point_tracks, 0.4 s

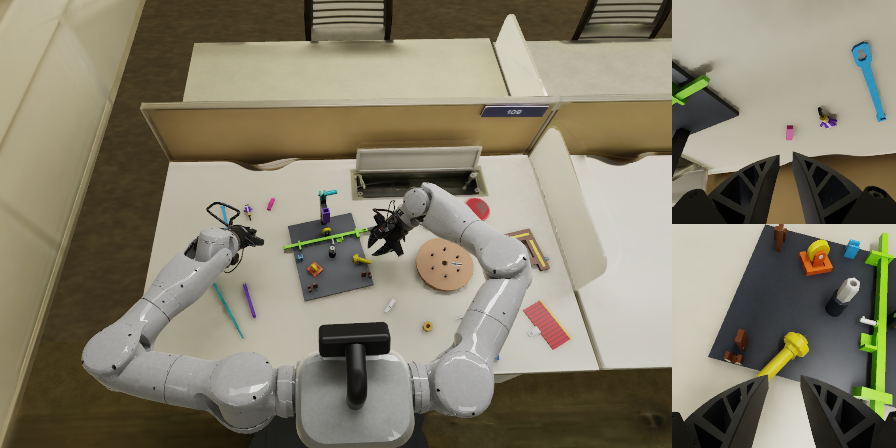R 122 81 1318, -52 58 63, -48 -81 35, 25. L -270 19 1286, 16 -18 97, -97 -23 12, 20. Camera 1272, 1 -48 -87
0: (396.9, 227.7, 1.242)
1: (377.7, 255.1, 1.310)
2: (370.4, 243.4, 1.326)
10: (234.4, 238.5, 1.170)
11: (243.8, 228.6, 1.289)
12: (255.9, 231.6, 1.284)

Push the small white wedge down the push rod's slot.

0: (415.1, 249.3, 1.237)
1: (398.8, 281.9, 1.284)
2: (387.9, 271.6, 1.300)
10: (234.3, 238.6, 1.170)
11: (243.6, 228.7, 1.289)
12: (256.0, 231.7, 1.284)
